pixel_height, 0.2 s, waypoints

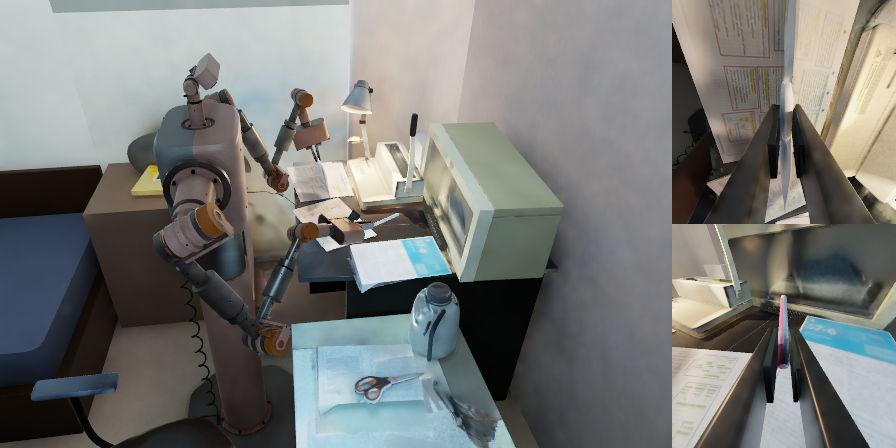R 109 938 1365, 79 27 55, 57 1 -82, 9. L -80 953 1888, 24 97 7, 93 -25 26, 9. Camera 1071, 0 56 83, 100 0 0

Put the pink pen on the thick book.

R367229121500502501491 L315160107499500503491
